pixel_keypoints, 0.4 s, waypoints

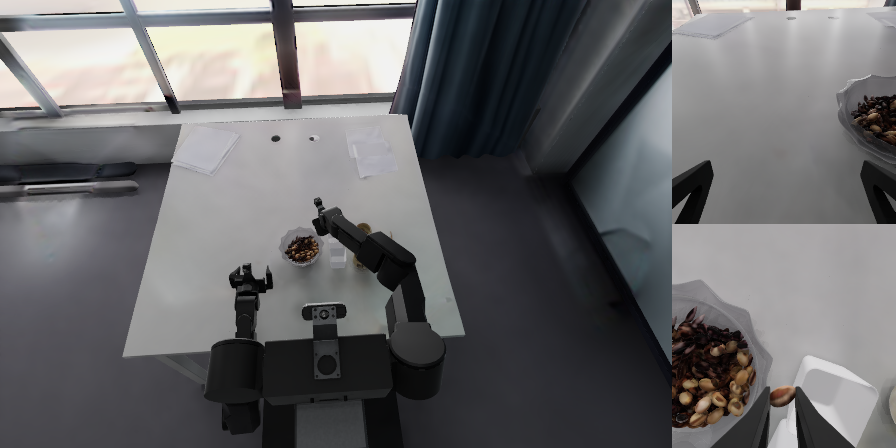R -48 24 1449, -18 31 94, 90 -34 28, 17. L -301 165 1323, -6 -59 80, 100 -3 6, 99. Camera 1321, 0 -55 -83

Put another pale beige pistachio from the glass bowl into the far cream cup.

R528480510522502508527501504 L414604500434566500404568500
